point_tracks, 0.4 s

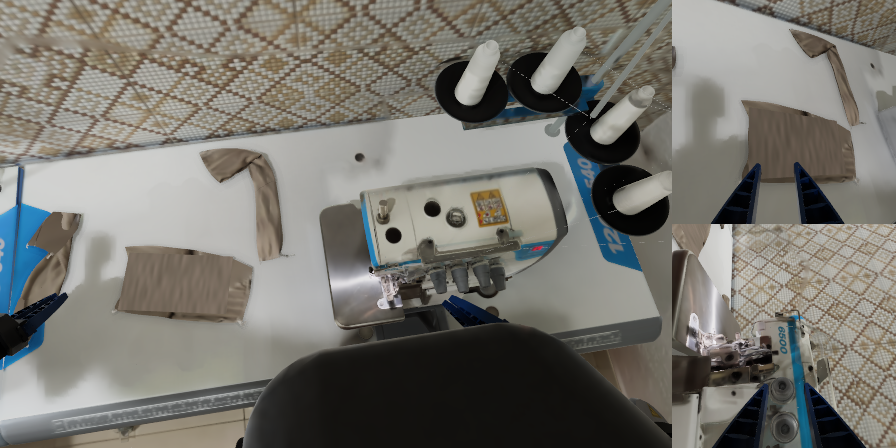R 174 118 647, -77 -61 19, 7 -37 -93, 28. L -444 121 696, 41 -45 79, 86 -10 -51, 24. Camera 846, 0 -33 -94
0: (524.0, 359.1, 0.625)
1: (449.5, 307.7, 0.670)
2: (459.9, 301.1, 0.625)
10: (-26.0, 352.2, 0.602)
11: (62.4, 300.2, 0.685)
12: (47.5, 300.6, 0.708)

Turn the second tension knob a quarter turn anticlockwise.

0: (509.5, 360.4, 0.667)
1: (449.0, 305.5, 0.670)
2: (474.1, 297.9, 0.635)
10: (-26.0, 352.1, 0.602)
11: (62.5, 300.2, 0.685)
12: (47.5, 300.6, 0.708)
